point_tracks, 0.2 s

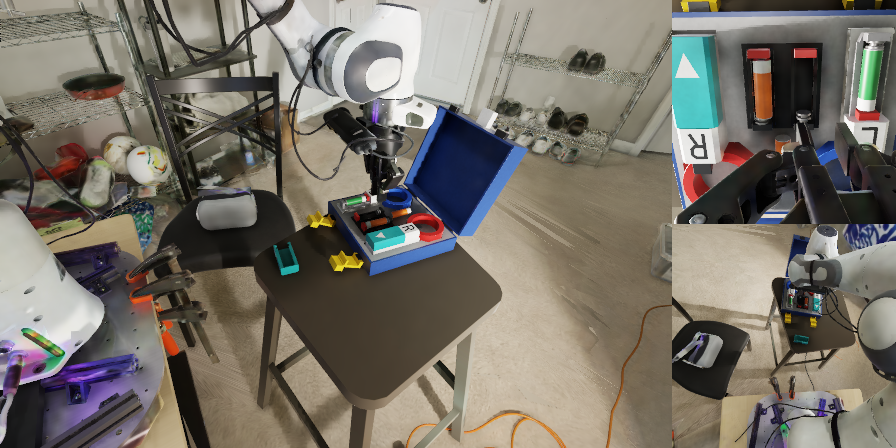R 94 -68 730, 0 78 63, -38 -58 72, 22. Camera 441, 3 -77 -64
0: (383.9, 142.2, 0.655)
1: (383.4, 198.3, 0.715)
2: (374.3, 188.3, 0.745)

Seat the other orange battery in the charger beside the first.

0: (402.7, 140.6, 0.649)
1: (399.9, 197.2, 0.709)
2: (390.0, 187.1, 0.740)
